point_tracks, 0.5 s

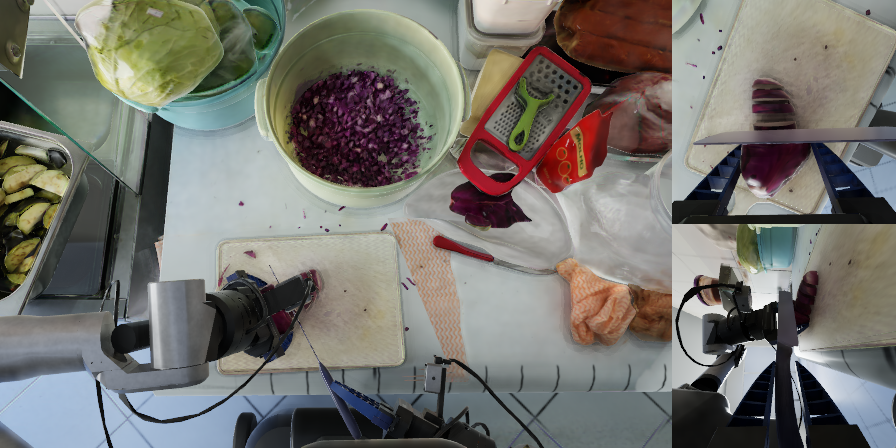R 5 253 779, -87 -45 20, 10 23 97, 28. L -103 148 862, 30 7 95, 47 86 -21, 84. Camera 895, 0 -24 -97
0: (410.1, 432.3, 0.755)
1: (337.7, 391.6, 0.755)
2: (340.7, 389.0, 0.802)
10: (240.4, 319.2, 0.748)
11: (288.3, 339.6, 0.851)
12: (261.3, 284.5, 0.873)

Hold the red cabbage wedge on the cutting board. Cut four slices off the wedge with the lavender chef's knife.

0: (401.6, 433.6, 0.759)
1: (331.3, 391.3, 0.774)
2: (332.7, 390.2, 0.793)
10: (240.4, 319.3, 0.748)
11: (285.2, 333.0, 0.854)
12: (264.4, 290.7, 0.870)
